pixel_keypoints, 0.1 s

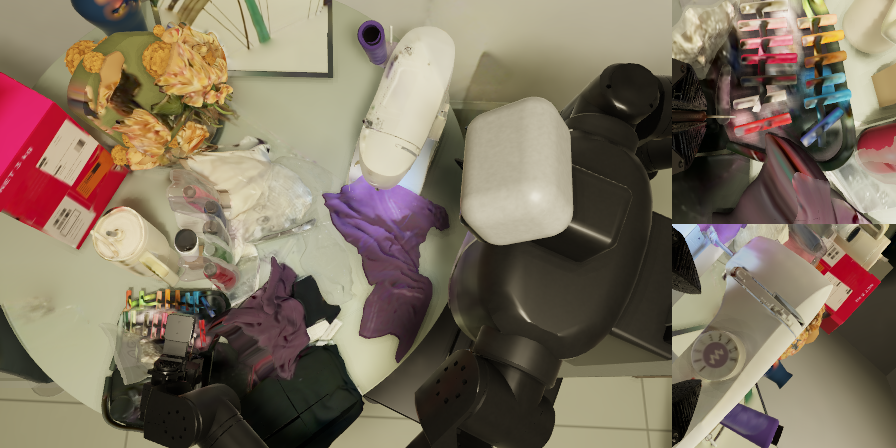R 264 -166 1120, -96 -28 10, 20 -86 -46, 67. L -311 285 1139, -8 -1 100, 98 18 8, 8. Camera 1258, 0 -28 -96

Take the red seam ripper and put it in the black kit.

R682401498619408501633346496 L342725502359702502349700502
